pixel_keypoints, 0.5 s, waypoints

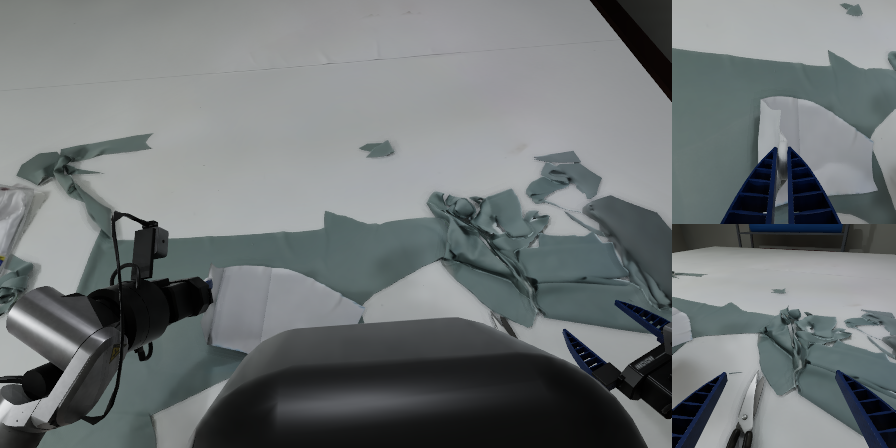R 399 152 748, -43 -49 75, 89 -37 27, 102. L -220 105 817, 30 -9 95, 93 -21 -31, 9. Camera 838, -2 -62 -78

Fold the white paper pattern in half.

L347600455408571449399573450
